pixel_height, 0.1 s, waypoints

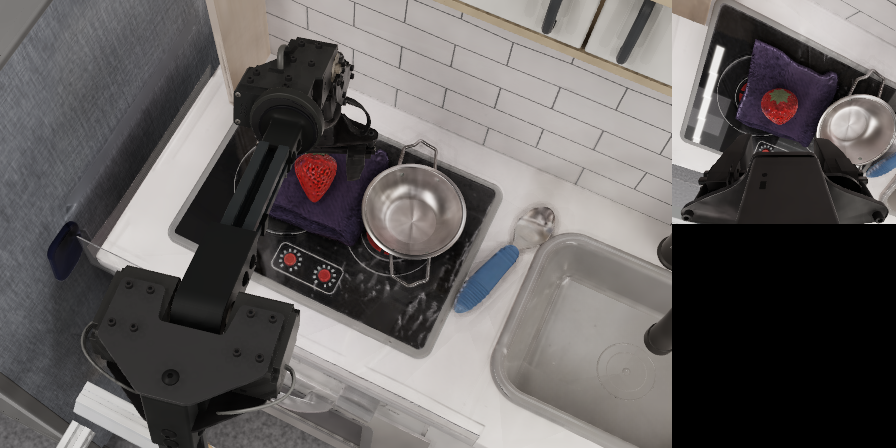R -16 754 379, 2 100 1, 100 -2 -4, 56. Camera 849, 0 92 39, 100 0 0

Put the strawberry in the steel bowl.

R313143089498488501500
